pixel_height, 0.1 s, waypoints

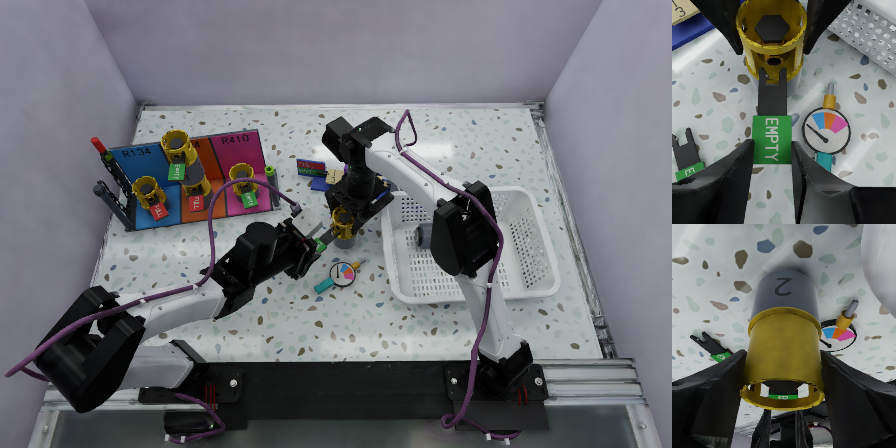R 25 877 501, -1 100 0, 70 1 -71, 56. L -51 872 427, 65 44 63, 70 -1 -72, 31. Camera 967, 0 87 49, 100 0 0

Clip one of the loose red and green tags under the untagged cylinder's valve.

R347220089500499500486 L311249094500500500484
